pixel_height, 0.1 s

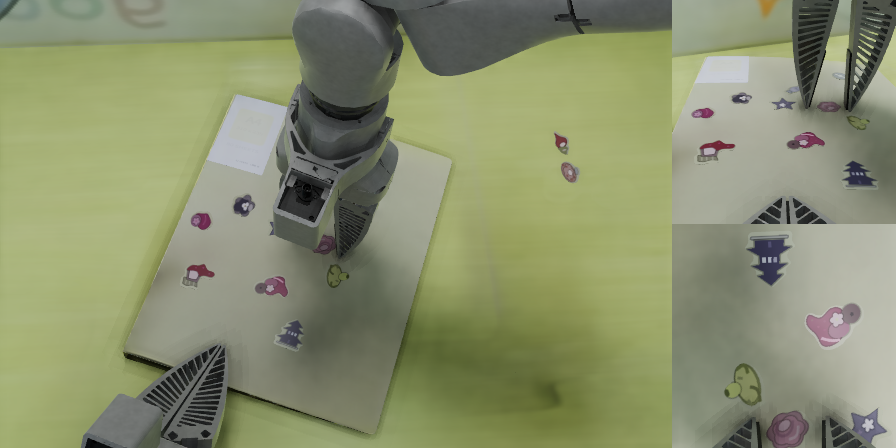R -13 787 454, -8 100 5, -93 -9 36, 35. L -111 790 322, 32 42 85, 94 0 -35, 0. Camera 817, 0 86 51, 100 0 0

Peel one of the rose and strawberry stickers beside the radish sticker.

R325238028500500499496 L216361028500500500500
